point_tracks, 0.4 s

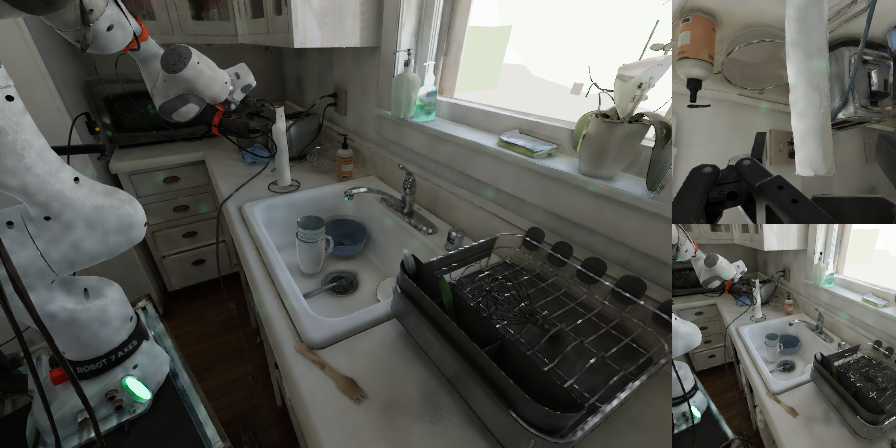R -232 -335 945, 32 4 95, -92 -23 32, 80. Camera 501, 0 -84 -54
0: (240.2, 103.7, 0.831)
1: (276.9, 121.4, 0.929)
2: (250.6, 117.8, 0.961)

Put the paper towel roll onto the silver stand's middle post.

0: (239.6, 104.2, 0.830)
1: (276.5, 122.0, 0.927)
2: (250.1, 119.1, 0.959)
